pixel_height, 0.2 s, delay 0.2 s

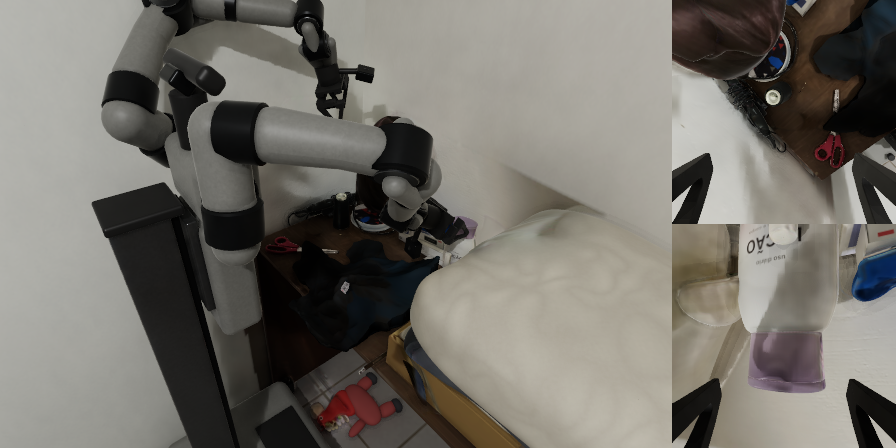R 299 574 835, 78 50 38, -44 0 90, 78. L 9 349 1018, 26 95 16, -12 19 -97, 89. Camera 763, 0 56 83, 100 0 0

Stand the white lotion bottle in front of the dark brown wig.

R456227180500500501501
